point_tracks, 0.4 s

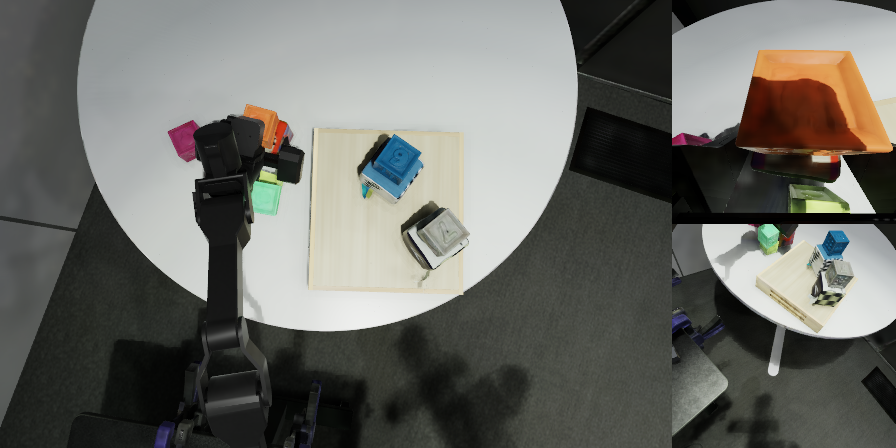R -137 -161 896, 17 -62 76, 97 23 -3, 86. Camera 942, 0 -11 -99
0: (240.6, 171.9, 0.804)
1: (233.9, 129.9, 0.897)
2: (289.5, 143.1, 0.894)

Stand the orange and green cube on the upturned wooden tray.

0: (240.9, 171.6, 0.804)
1: (243.7, 132.1, 0.897)
2: (280.3, 140.7, 0.895)
